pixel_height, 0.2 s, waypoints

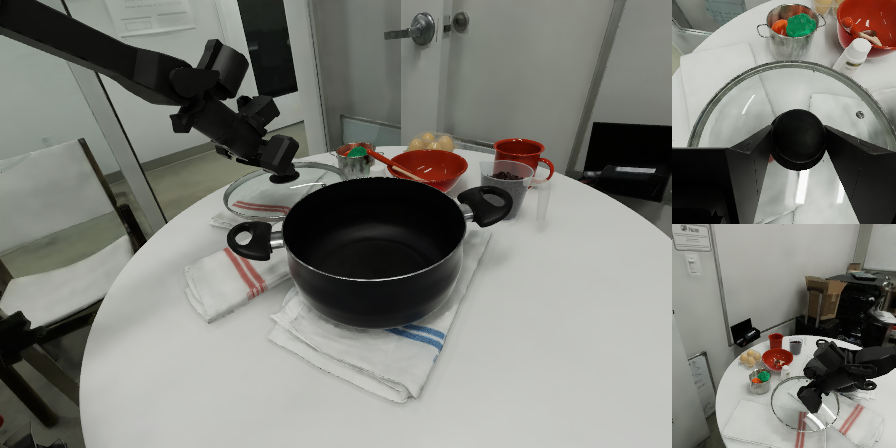R -133 246 587, 45 76 47, 73 -1 -68, 41. Camera 351, -6 55 83, 99 11 0

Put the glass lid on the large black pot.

R270132173503501498459
